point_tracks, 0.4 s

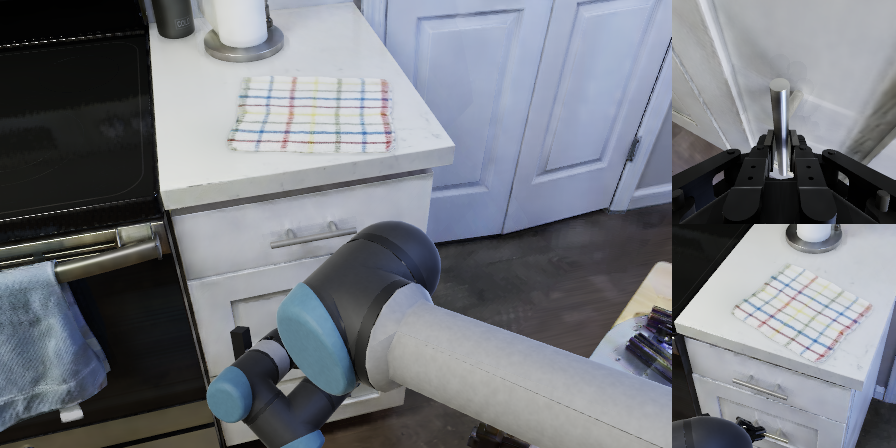R -49 192 1204, 41 -27 87, -12 -96 -25, 12. Camera 584, 0 -75 -66
0: (281.1, 349.7, 1.099)
1: (312.0, 329.7, 1.208)
2: (309.9, 314.5, 1.200)

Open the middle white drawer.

0: (281.5, 358.3, 1.085)
1: (312.4, 334.5, 1.192)
2: (311.1, 324.8, 1.187)
